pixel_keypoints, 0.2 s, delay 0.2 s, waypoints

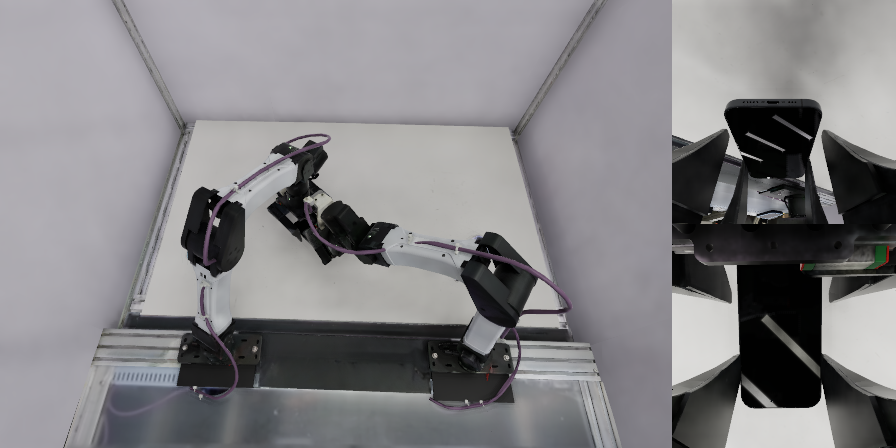R -22 45 959, -49 -12 87, 73 -60 33, 72. L -69 4 988, -1 48 88, 72 -60 34, 89. Camera 949, 0 -49 -87

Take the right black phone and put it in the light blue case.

R515537500481539503502513497 L472468500484491494464515506
